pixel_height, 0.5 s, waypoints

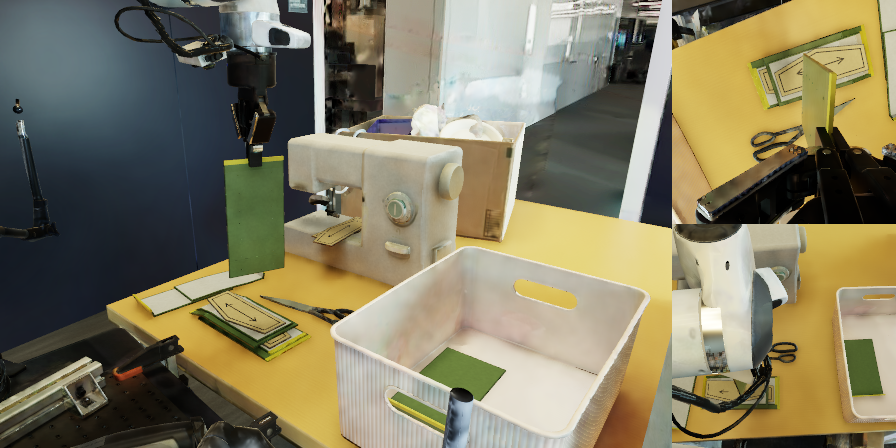R -133 174 808, -3 100 0, -49 -1 87, 4. Camera 493, 0 33 94, 100 0 0

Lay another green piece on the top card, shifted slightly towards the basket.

R226171287500478497496
